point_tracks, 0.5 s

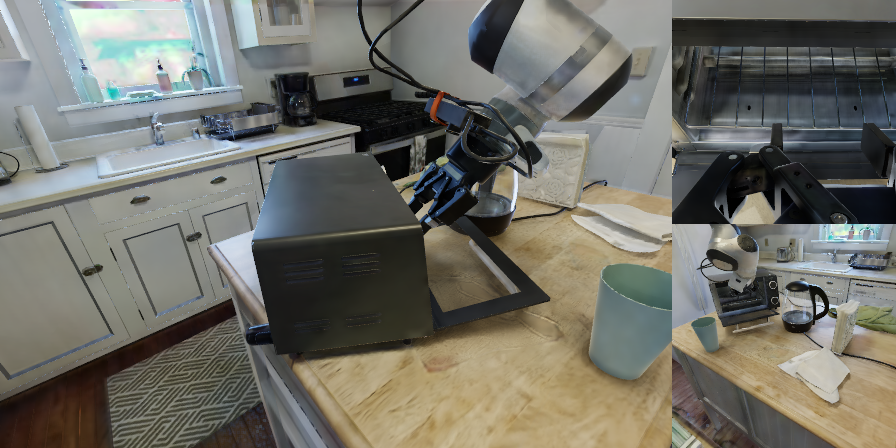R 130 -3 551, -62 72 31, -8 -45 89, 61. Camera 389, -8 -89 -45
0: (465.2, 167.1, 0.514)
1: (420.1, 233.4, 0.515)
2: (406.3, 211.9, 0.587)

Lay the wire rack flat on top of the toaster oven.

0: (461.5, 167.1, 0.515)
1: (416.3, 233.1, 0.517)
2: (403.3, 211.8, 0.589)
